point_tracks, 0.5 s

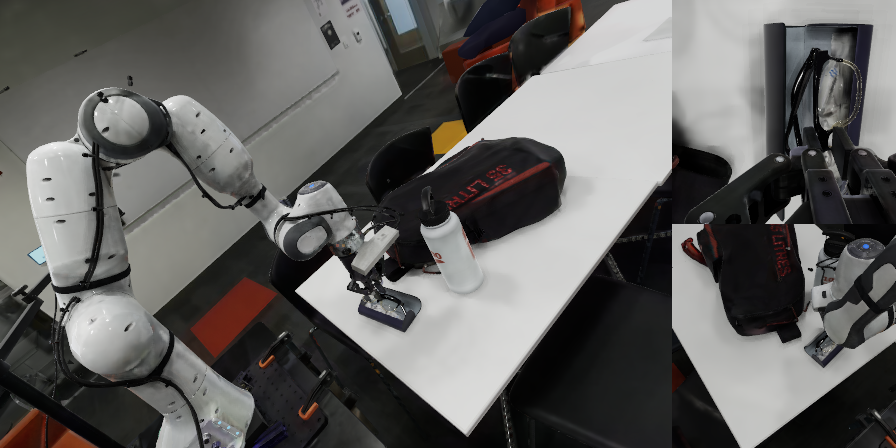R 114 180 934, 49 76 43, -63 65 -43, 12. Camera 681, -48 -76 -44
0: (358.1, 259.9, 0.883)
1: (382.7, 288.0, 0.941)
2: (375.6, 297.1, 0.927)

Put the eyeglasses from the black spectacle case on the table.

0: (334.7, 228.0, 0.788)
1: (361.7, 263.3, 0.846)
2: (356.6, 269.2, 0.837)
